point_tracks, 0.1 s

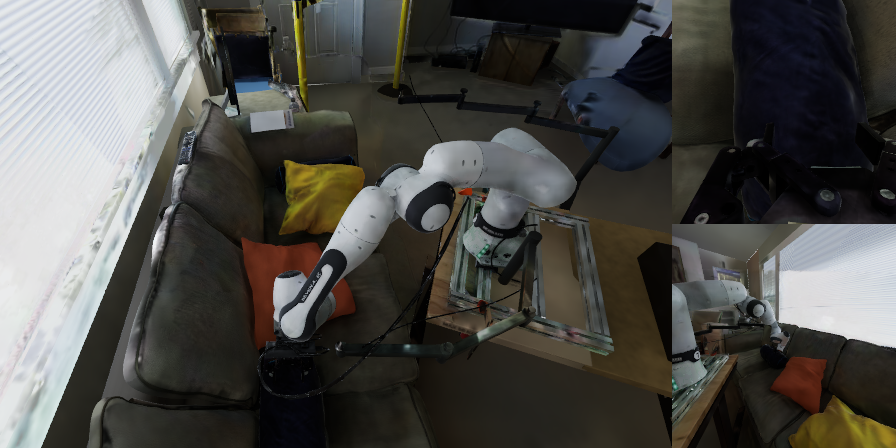R -143 476 957, -3 98 21, -99 0 -12, 80. Camera 1360, 0 -67 -75
0: (288.6, 345.4, 0.932)
1: (305.3, 380.1, 0.963)
2: (271.9, 381.9, 0.951)

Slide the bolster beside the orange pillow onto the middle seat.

0: (287.0, 352.5, 0.939)
1: (303.8, 386.0, 0.972)
2: (270.5, 388.4, 0.959)
